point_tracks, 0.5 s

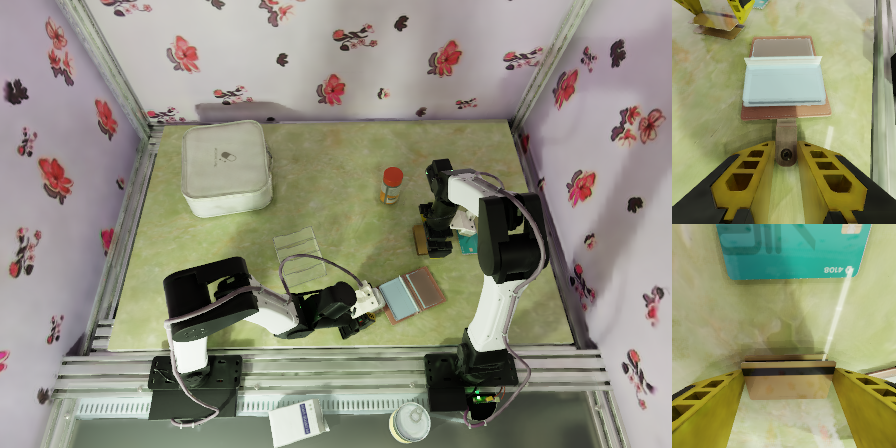R 248 35 1079, -4 51 86, 7 86 -51, 84. L 78 210 987, 70 9 70, 36 81 -47, 20. Camera 972, 0 -50 -87
0: (442.0, 213.0, 0.975)
1: (426.3, 220.3, 1.105)
2: (433.7, 254.9, 1.052)
10: (332.8, 314.2, 0.902)
11: (371.4, 318.6, 0.977)
12: (364.8, 303.5, 0.996)

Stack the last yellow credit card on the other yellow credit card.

0: (441.1, 214.1, 0.980)
1: (425.5, 221.7, 1.109)
2: (432.9, 255.3, 1.058)
10: (332.8, 314.2, 0.902)
11: (371.1, 317.8, 0.978)
12: (365.2, 304.2, 0.995)
